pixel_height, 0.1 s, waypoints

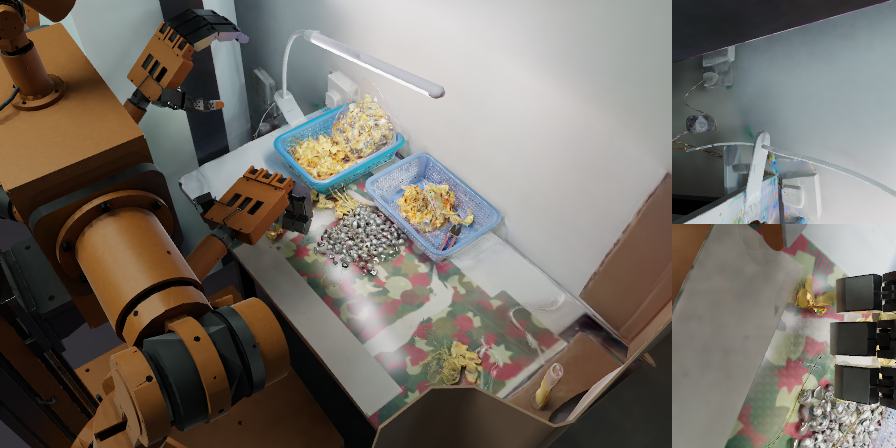R -171 1009 838, -1 100 -3, -99 -1 -13, 53, tips -131 -51 133, -154 -110 129, -131 -139 130, -108 -165 117. L -291 885 1194, 46 82 35, 1 -39 92, 121, tips -132 38 143, -217 178 106, -192 209 104, -161 233 94. Camera 1049, 0 76 65, 100 0 0

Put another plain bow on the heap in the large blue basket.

R264223051497479494499t500500500i501500501 L216084163500500500500t500499500i501499501m502499502r501499501
